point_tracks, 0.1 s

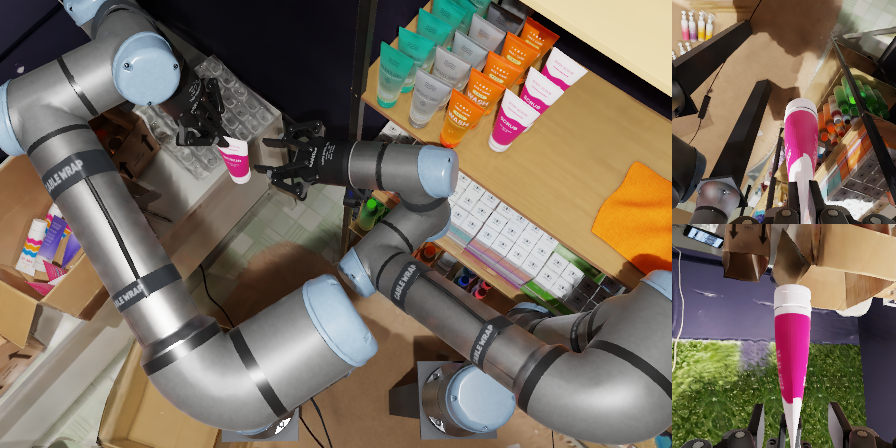R -120 -116 963, -91 -12 39, -25 92 -30, 48. L -192 -143 950, 35 45 82, 24 -89 38, 10. Camera 1463, 1 -31 -95
0: (329.3, 161.8, 0.917)
1: (271.1, 138.7, 0.973)
2: (259.6, 173.8, 0.953)
10: (180.7, 93.4, 0.852)
11: (224.8, 131.4, 0.956)
12: (219.0, 146.5, 0.945)

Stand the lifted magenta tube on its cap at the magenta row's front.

0: (325.2, 160.8, 0.920)
1: (267.2, 138.4, 0.977)
2: (255.9, 173.5, 0.956)
10: (180.8, 93.1, 0.851)
11: (223.9, 133.7, 0.953)
12: (220.1, 143.6, 0.946)
